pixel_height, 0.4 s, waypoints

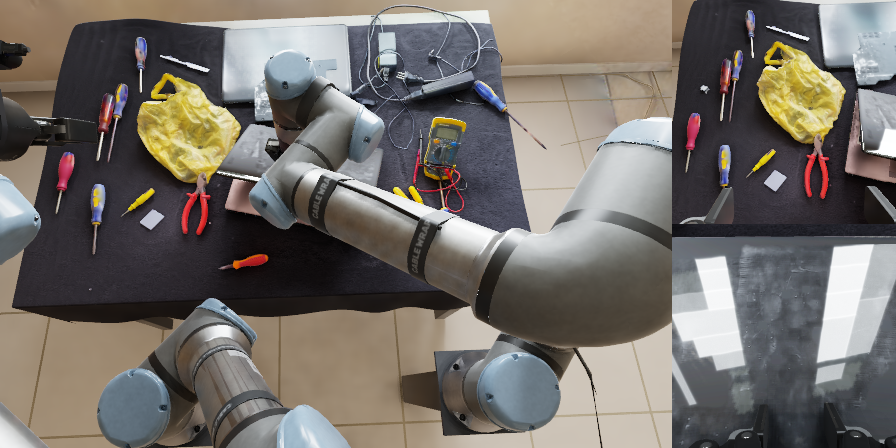R -70 823 427, 0 100 0, 98 0 -21, 42. L -395 539 335, -2 89 46, 100 1 3, 88. Camera 953, 0 94 35, 100 0 0

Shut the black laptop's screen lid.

R304183097499500500499
